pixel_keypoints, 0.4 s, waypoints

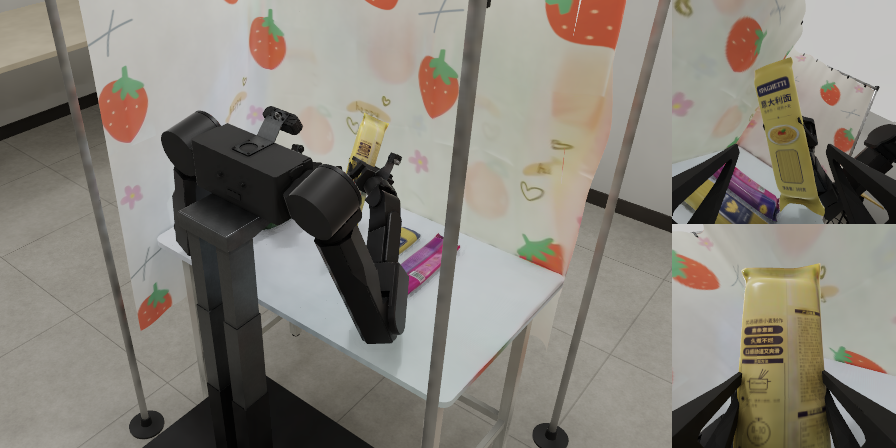R 72 -163 1927, -31 -65 69, 75 28 60, 74. L -20 -157 1982, 81 -29 -51, -54 -3 -84, 99. Camera 1225, 0 -83 -56

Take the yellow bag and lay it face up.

R552461509528403491539408485 L479449480499424476524430480
